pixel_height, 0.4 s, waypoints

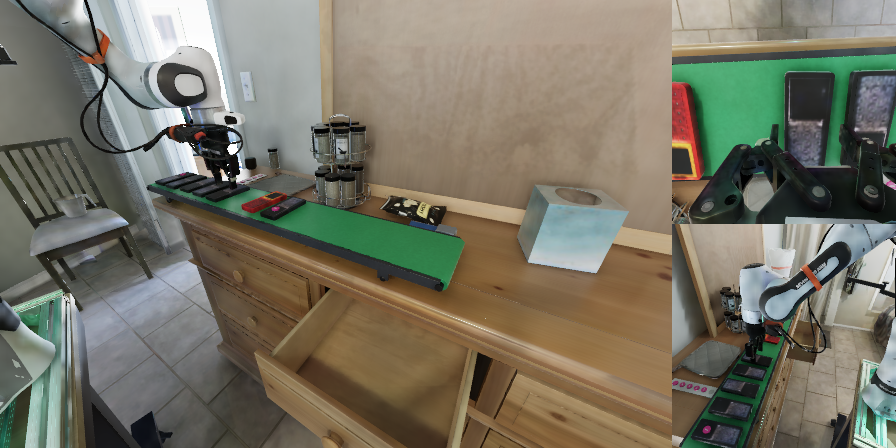R -344 258 762, -1 100 0, -81 0 59, 67. Camera 335, -2 47 88, 100 4 0

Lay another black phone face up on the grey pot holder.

R228191057500500500499
